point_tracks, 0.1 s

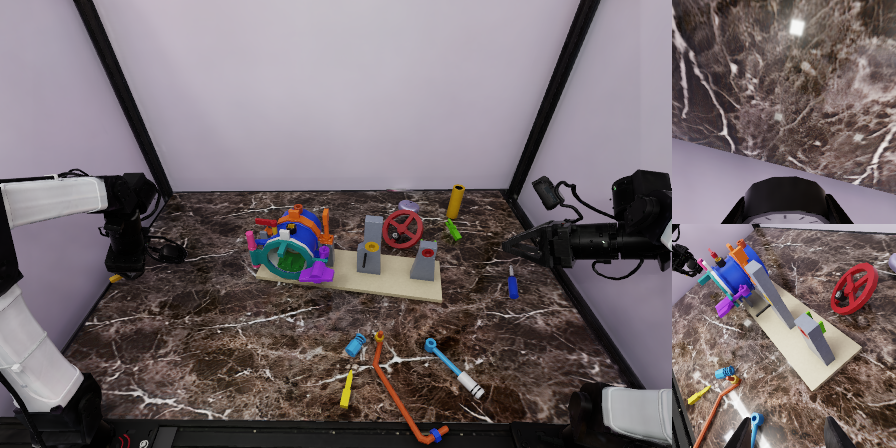R 320 36 593, -74 7 67, 65 -14 74, 42. L -467 101 754, -33 64 69, 18 76 -62, 45. Camera 634, -2 -76 -65
0: (598.2, 241.3, 0.513)
1: (508.9, 247.0, 0.570)
2: (517.6, 240.7, 0.616)
10: (126.6, 235.6, 0.671)
11: (129.6, 280.2, 0.734)
12: (135.5, 256.1, 0.775)

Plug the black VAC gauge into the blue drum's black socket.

0: (598.1, 241.3, 0.513)
1: (508.9, 247.1, 0.569)
2: (517.5, 240.7, 0.616)
10: (138.4, 220.8, 0.664)
11: (144.2, 250.1, 0.756)
12: (144.6, 242.3, 0.764)
